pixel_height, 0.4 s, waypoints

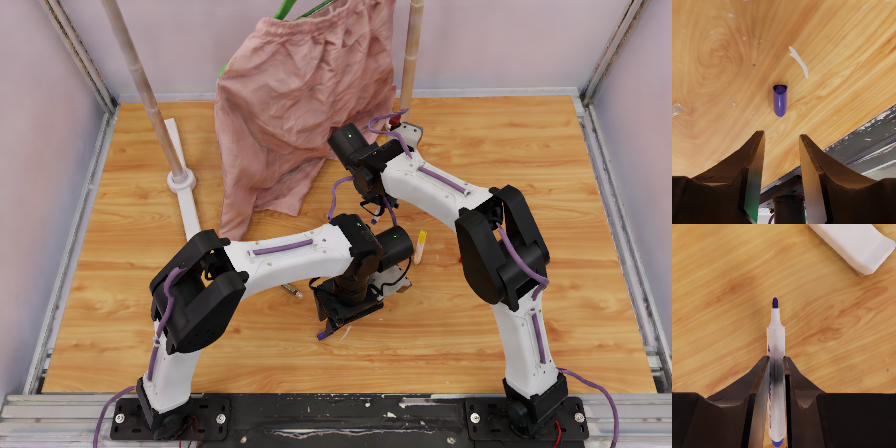R 76 904 593, 28 78 56, 90 0 -44, 12. L -37 924 333, -5 100 -7, 46 -4 -89, 28. Camera 979, -2 86 50, 100 3 0

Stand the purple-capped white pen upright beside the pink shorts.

R387193077500501500488 L329329014500499501501
